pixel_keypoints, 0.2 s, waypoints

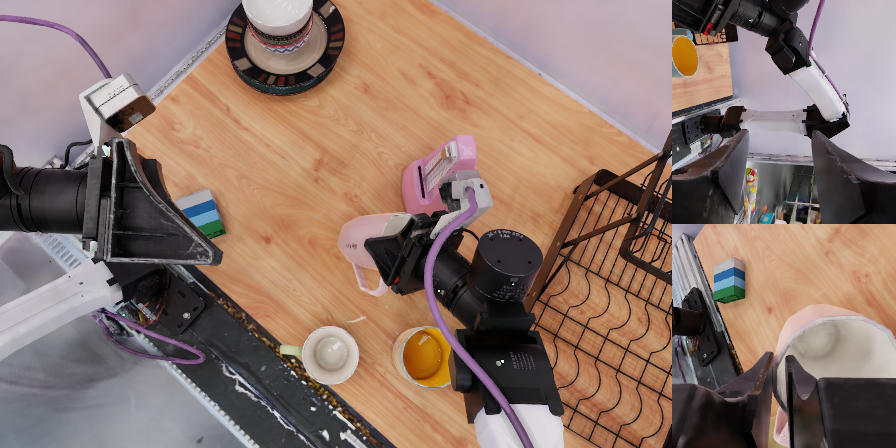R 56 24 589, -56 -56 61, 79 -12 60, 7. L -119 21 400, 99 5 12, 12 -8 -99, 47. Camera 763, 0 -25 -97

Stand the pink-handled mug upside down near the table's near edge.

R610635429534525393544519392 L230527500363533494376537505
